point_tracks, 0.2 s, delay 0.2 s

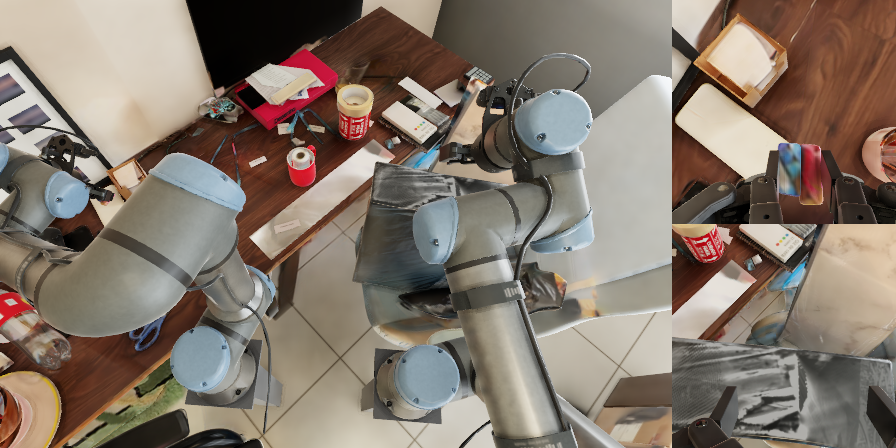R 268 -123 761, 3 -1 100, 100 7 -3, 87. L -587 -74 977, 8 11 99, 96 26 -11, 30. Camera 1032, 2 -46 -89
0: (495.5, 150.5, 0.641)
1: (444.8, 159.6, 0.763)
2: (499.9, 163.0, 0.759)
10: (66.7, 184.4, 0.859)
11: (112.0, 197.1, 0.975)
12: (94.5, 192.1, 0.980)

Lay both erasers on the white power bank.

10: (64.9, 198.8, 0.971)
11: (106.7, 202.6, 1.085)
12: (101.3, 199.6, 1.089)
